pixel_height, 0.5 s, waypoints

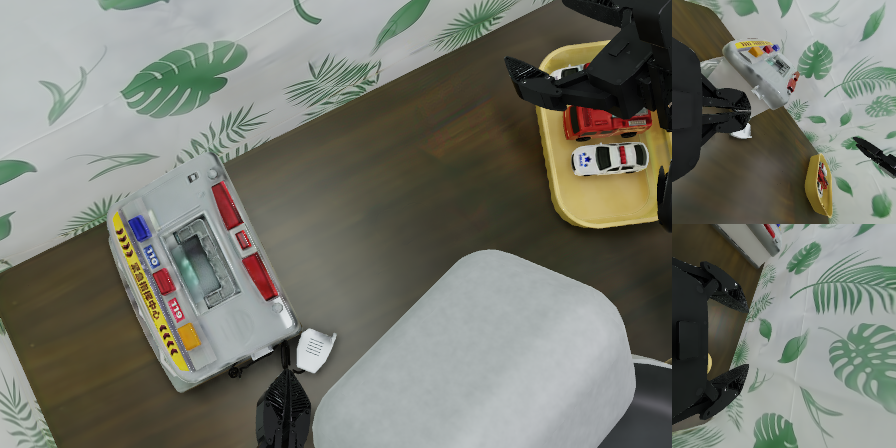R 216 902 383, -59 58 57, 70 0 72, 92. L -60 1042 -2, 4 39 92, 91 36 -19, 0. Camera 1144, 0 98 18, 100 0 0

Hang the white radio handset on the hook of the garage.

L296379080481502492547
